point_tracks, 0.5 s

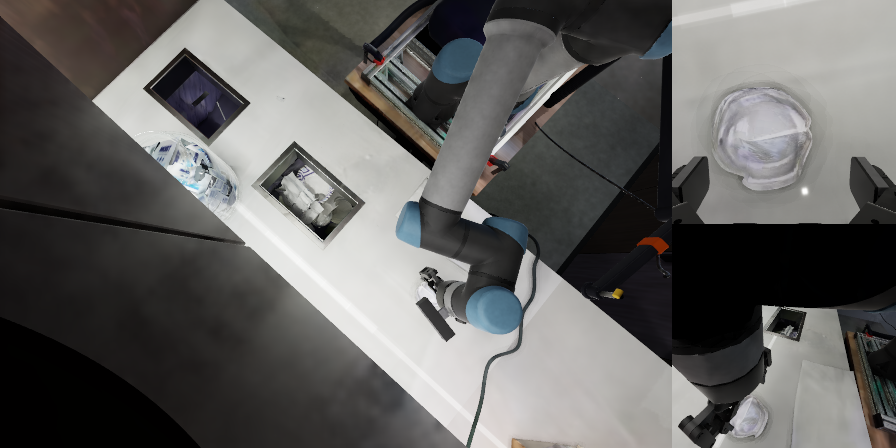R 257 175 757, 0 12 99, -60 -79 10, 85. Camera 856, 0 -12 -99
0: (454.5, 297.8, 0.638)
1: (448.9, 308.6, 0.752)
2: (423.0, 275.5, 0.762)

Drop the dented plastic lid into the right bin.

0: (452.7, 302.7, 0.662)
1: (445.9, 313.5, 0.776)
2: (424.0, 279.1, 0.787)
